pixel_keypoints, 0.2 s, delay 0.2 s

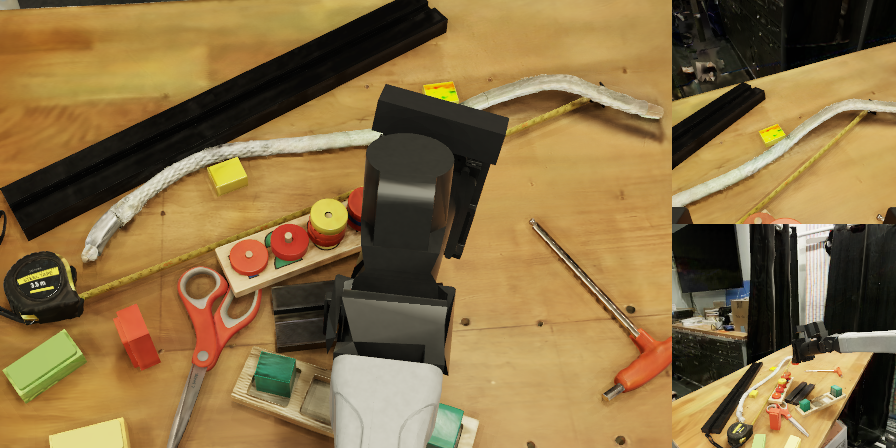R 80 -30 799, 26 -56 79, 95 28 -11, 32. Camera 777, 0 -53 -85

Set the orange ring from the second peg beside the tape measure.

R653606500639462496686474496
